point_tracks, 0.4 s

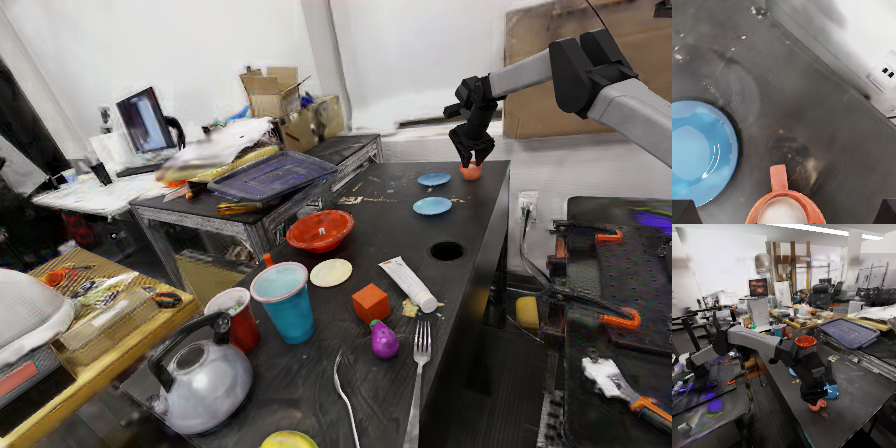R 405 -173 968, 6 49 87, 94 -31 11, 39. Camera 439, -22 -85 -47
0: (486.0, 136.4, 0.864)
1: (463.4, 168.7, 0.965)
2: (481.1, 162.9, 0.972)

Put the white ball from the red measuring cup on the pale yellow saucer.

0: (485.9, 137.3, 0.866)
1: (465.2, 168.9, 0.967)
2: (479.2, 164.3, 0.973)
